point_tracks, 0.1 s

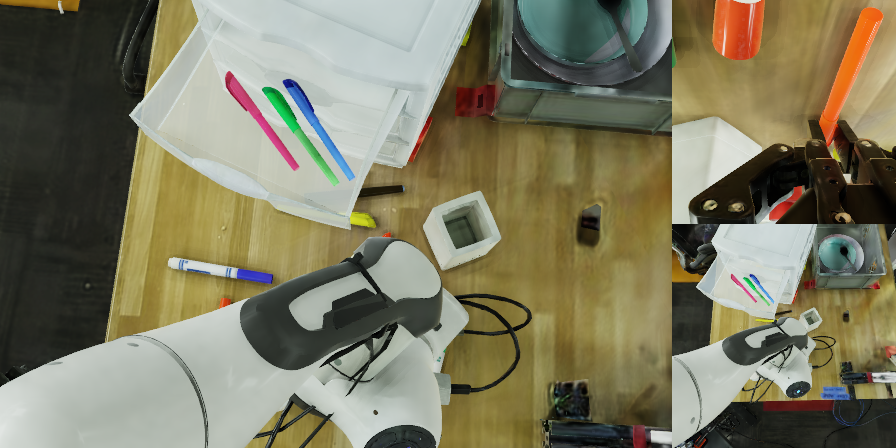R 67 50 955, 3 -44 90, -100 -4 1, 11. Camera 955, 0 -24 -97
0: (389.8, 311.2, 0.847)
1: (397.6, 262.2, 0.955)
2: (374.5, 261.3, 0.955)

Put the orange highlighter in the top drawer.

0: (387.8, 315.6, 0.829)
1: (391.4, 264.7, 0.936)
2: (376.2, 264.2, 0.936)
